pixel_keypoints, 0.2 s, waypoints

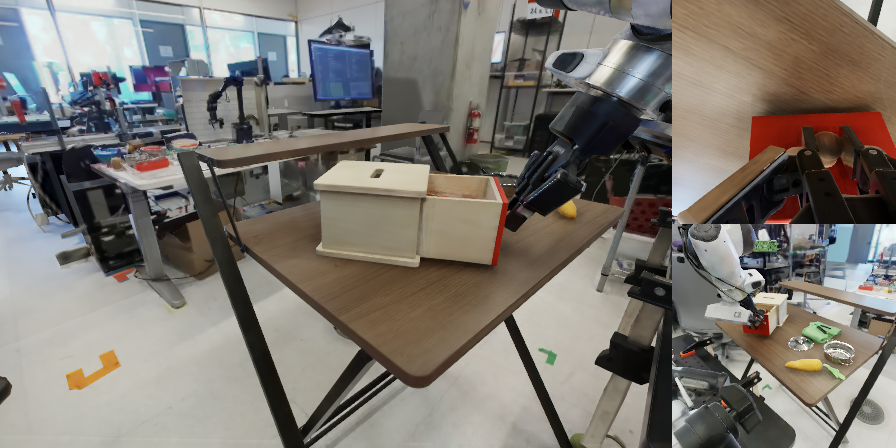R 243 -8 453, -42 77 48, -31 37 -88, 23. Camera 229, -3 -92 -38

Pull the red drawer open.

R741376500670478527679506470
